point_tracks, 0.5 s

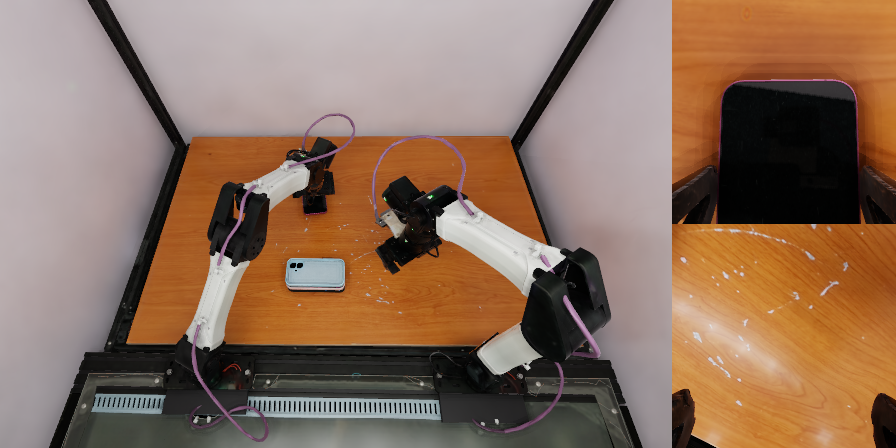R 160 77 816, -6 43 90, 84 -47 28, 87. L -71 -111 1055, -6 6 100, 99 -10 6, 71. Camera 857, -2 -52 -85
0: (416.2, 235.8, 0.708)
1: (384.8, 267.3, 0.801)
2: (420.1, 245.1, 0.831)
10: (312.7, 181.1, 0.936)
11: (327.8, 186.8, 1.058)
12: (298.4, 189.6, 1.052)

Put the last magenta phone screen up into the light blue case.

0: (416.2, 235.9, 0.708)
1: (384.6, 267.6, 0.801)
2: (420.3, 245.1, 0.831)
10: (300.5, 183.7, 0.845)
11: (322.9, 193.9, 0.960)
12: (295.5, 189.0, 0.969)
